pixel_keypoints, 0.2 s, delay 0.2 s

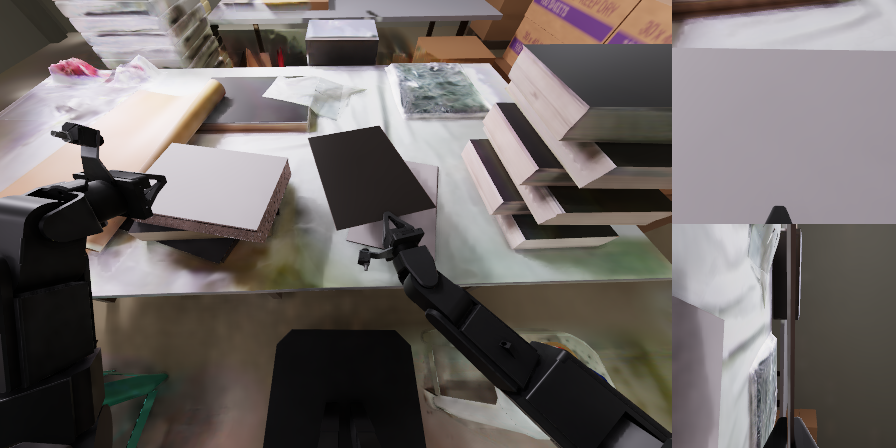R 125 -18 505, -25 -79 56, -3 -57 -82, 2. L -340 -84 407, 15 -48 87, 99 14 -9, 0. Base. Camera 564, -1 -52 -86

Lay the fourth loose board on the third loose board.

R571564504557502516559496529 L254472500331436500320434501 B500500500
